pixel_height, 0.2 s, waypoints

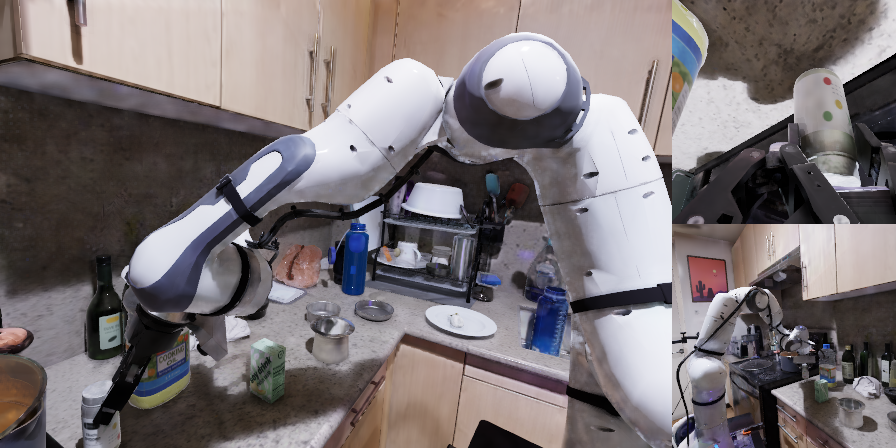R -318 372 444, -44 88 -15, 33 1 -94, 45. Camera 470, 1 16 99, 100 -7 0

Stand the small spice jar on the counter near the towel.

R121397113500500498459
